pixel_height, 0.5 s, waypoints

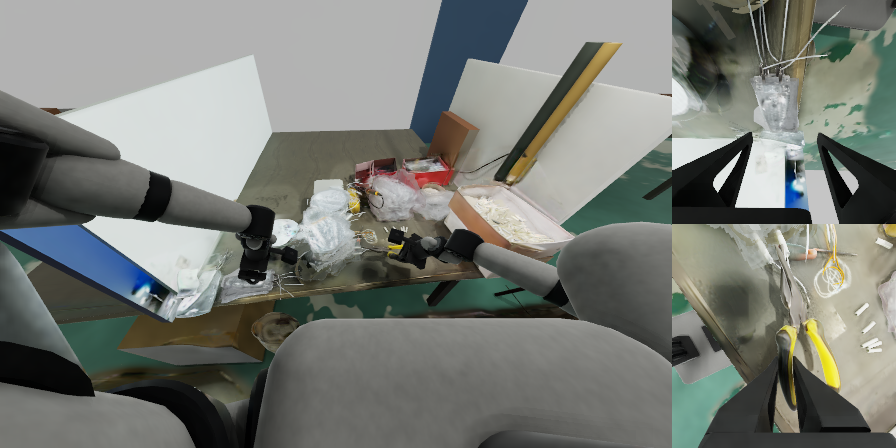R 227 567 383, -33 89 32, 40 -17 90, 18. L -248 499 296, -34 94 -4, 10 0 -99, 79. Base. Camera 629, -1 72 70, 100 1 0

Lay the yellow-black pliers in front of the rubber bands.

R399260047500486498482 L255270130502500500502 B500500500
